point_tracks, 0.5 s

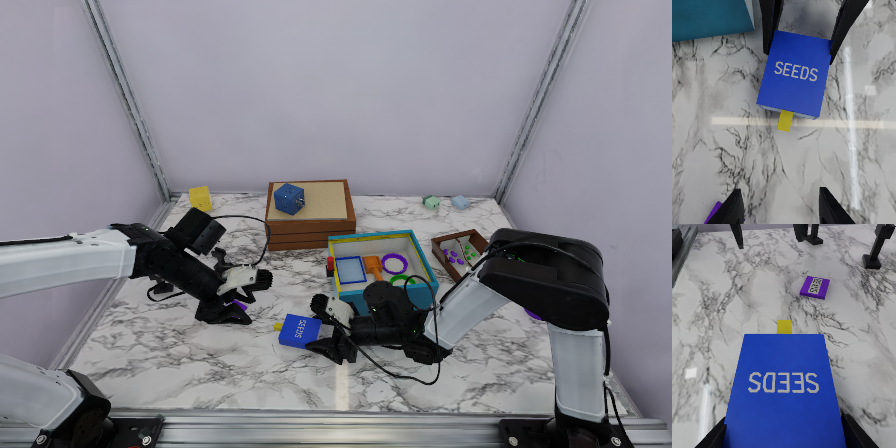R -44 230 676, -90 18 39, 20 -63 75, 60. L -178 173 647, 56 59 57, 3 68 -73, 46. Camera 658, 1 -76 -64
0: (368.9, 330.5, 0.629)
1: (310.1, 351.0, 0.646)
2: (319.4, 317.4, 0.706)
10: (199.3, 280.6, 0.578)
11: (244.7, 325.0, 0.623)
12: (250.2, 296.1, 0.671)

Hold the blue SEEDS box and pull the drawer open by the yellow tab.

0: (381.9, 344.1, 0.624)
1: (321.7, 356.9, 0.647)
2: (330.6, 327.9, 0.697)
10: (233.4, 283.5, 0.616)
11: (266.2, 333.8, 0.646)
12: (277.8, 306.8, 0.695)
